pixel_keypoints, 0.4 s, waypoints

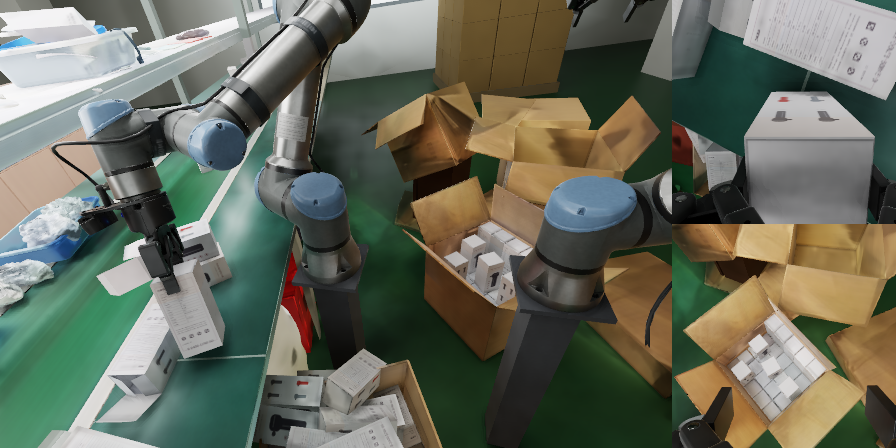R 569 -436 703, 24 38 89, 96 6 -29, 88. L -295 109 608, 23 93 29, -24 -23 94, 70. Camera 1314, -13 -80 -59

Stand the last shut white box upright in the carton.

L383507422408592417423608418
